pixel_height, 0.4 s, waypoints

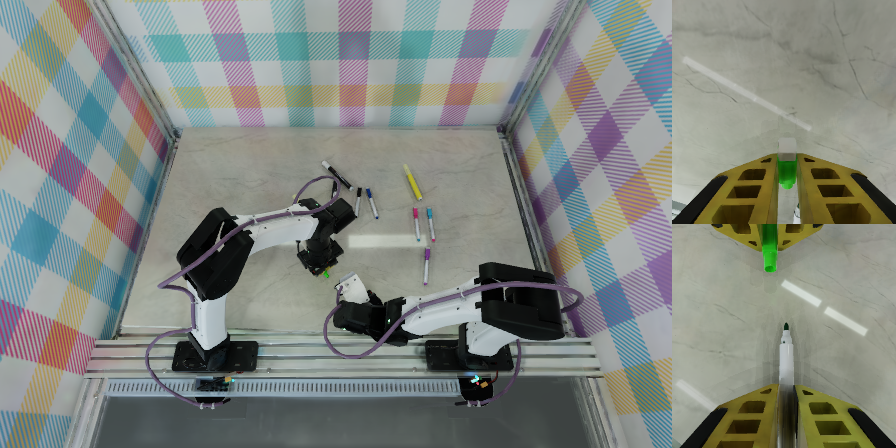R 25 921 298, -33 76 56, 84 -4 55, 8. L -47 914 388, 4 100 -8, 83 1 56, 10. Camera 952, -1 87 50, 100 1 0

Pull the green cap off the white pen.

R350304036497499501492 L322266042503501502490
